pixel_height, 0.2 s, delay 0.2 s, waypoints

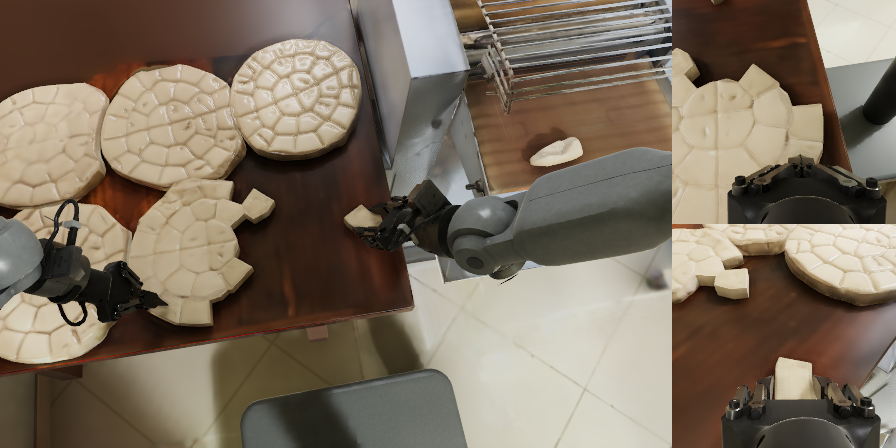R 49 921 372, -49 79 37, 61 0 79, 46. L -284 912 218, 50 86 1, 1 0 -100, 0. Camera 947, 0 93 37, 100 0 0

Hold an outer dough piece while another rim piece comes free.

R364220028500500500503 L163306033500501500500
